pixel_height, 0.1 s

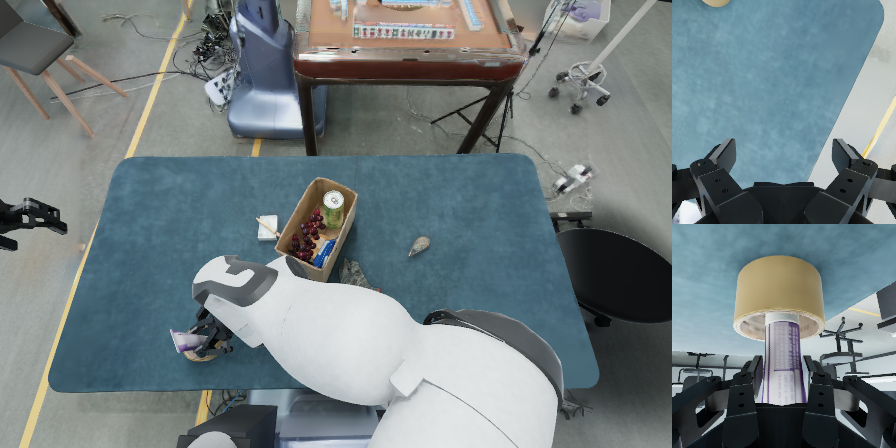R -323 766 39, -76 53 -38, 44 -1 -90, 35. L -580 552 214, 1 100 0, -93 1 -37, 85. Camera 862, 0 91 40, 100 0 0

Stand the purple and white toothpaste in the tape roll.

R201339078500500500465 L038237309500500500499
